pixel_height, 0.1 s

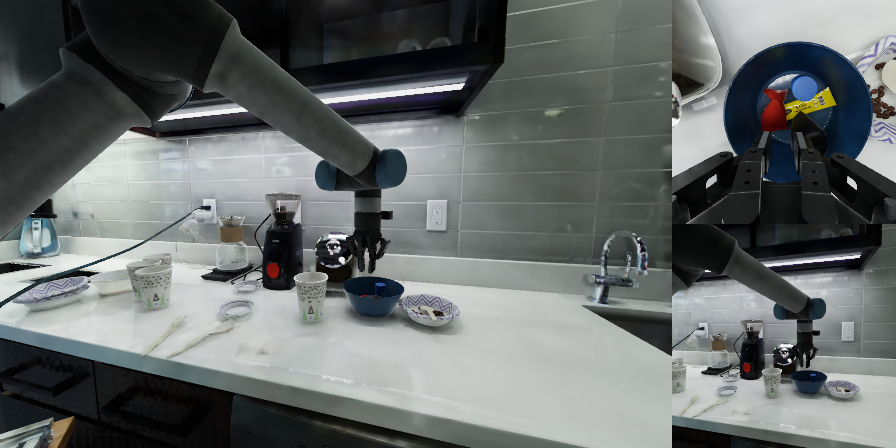R 88 184 651, 0 100 0, 83 1 -56, 22. Camera 310, 0 10 100, 100 0 0

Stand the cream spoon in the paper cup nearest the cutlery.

R333257164501498498500
